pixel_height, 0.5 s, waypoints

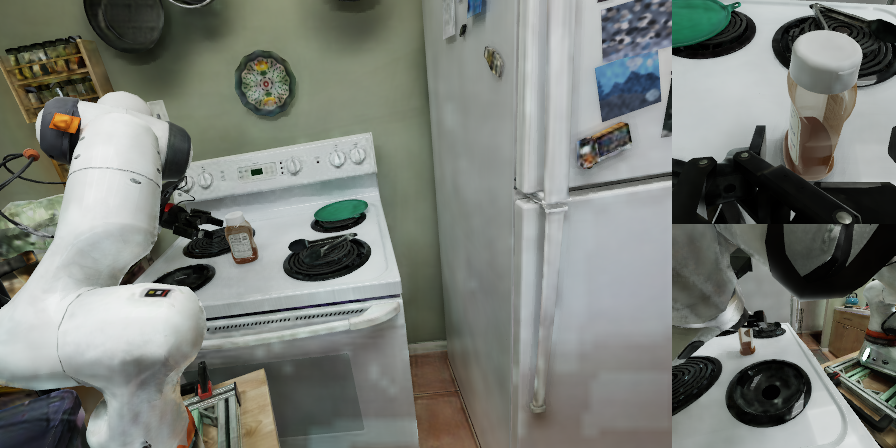R -400 358 950, 89 45 1, 2 -1 -100, 88. Camera 466, -6 38 92, 99 16 0

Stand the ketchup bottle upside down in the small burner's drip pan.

R241240067501499502500
